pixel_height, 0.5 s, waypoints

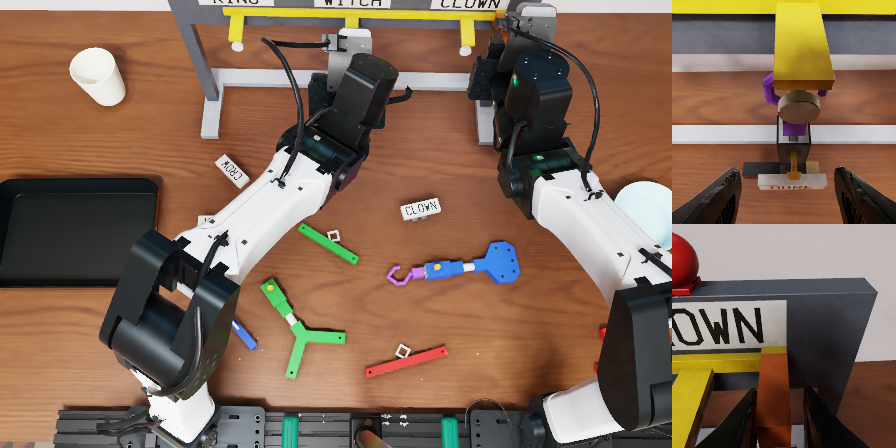R 227 641 503, 2 23 97, 100 1 -2, 22. L 17 696 474, 4 52 85, 100 -2 -3, 50. Camera 892, 0 94 34, 100 0 0

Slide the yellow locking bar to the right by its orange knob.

R536037251501498500499 L349079196500500500499
